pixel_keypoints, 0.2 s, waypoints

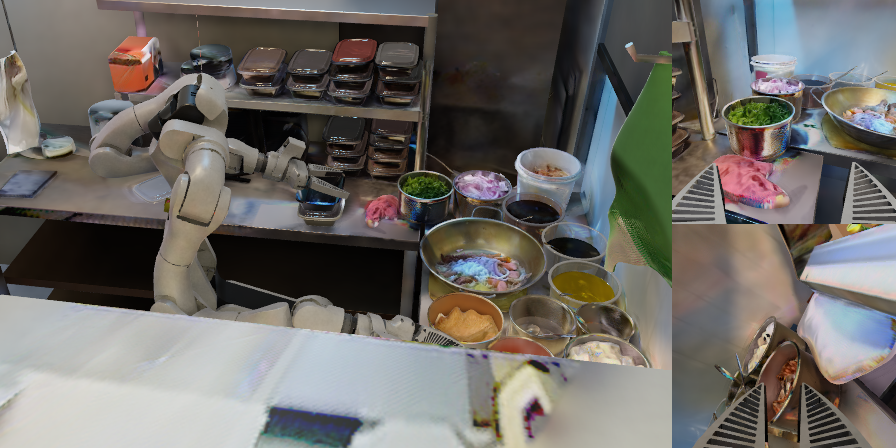R 262 284 1481, 95 27 14, -28 96 6, 31. L 17 -118 2050, 93 23 30, 14 54 -83, 119. Camera 1219, 0 -83 -56

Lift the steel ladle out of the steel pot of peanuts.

R578681500634682500627719500
